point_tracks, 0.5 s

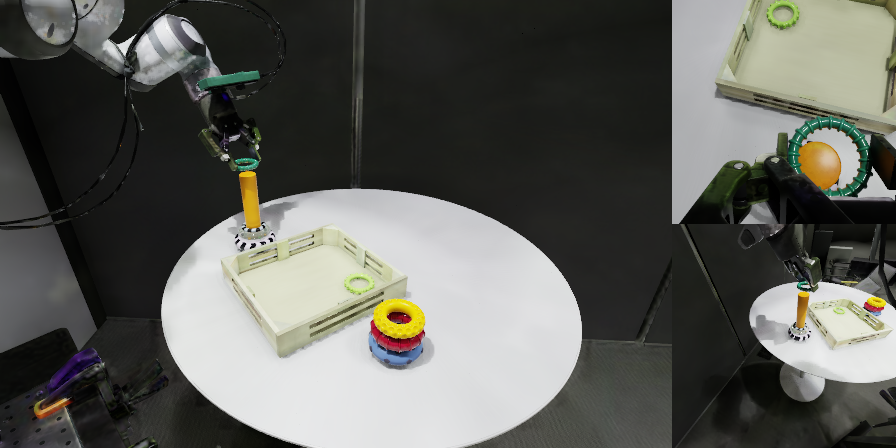R -209 -142 897, 46 89 4, -67 37 -65, 63. Camera 531, 0 -88 -48
0: (221.5, 116.3, 0.893)
1: (260.1, 158.0, 0.924)
2: (231.0, 167.7, 0.871)

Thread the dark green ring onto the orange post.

0: (223.0, 118.9, 0.899)
1: (254.5, 162.6, 0.918)
2: (239.8, 167.5, 0.890)
